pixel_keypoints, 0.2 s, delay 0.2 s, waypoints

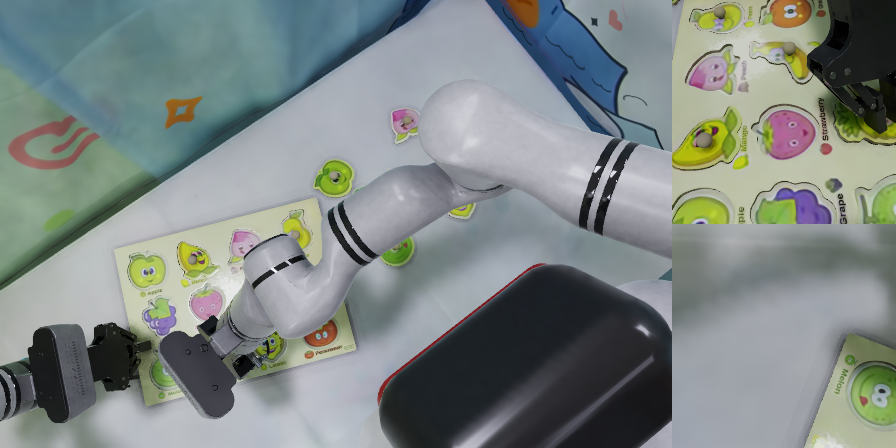R -161 180 824, -35 40 84, -65 -76 9, 11. L -266 168 831, 46 -7 88, 20 98 -3, 0. Camera 864, 0 -17 -99

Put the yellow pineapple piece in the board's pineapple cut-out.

R403664499395715499375678500 L233718497309691498306670498
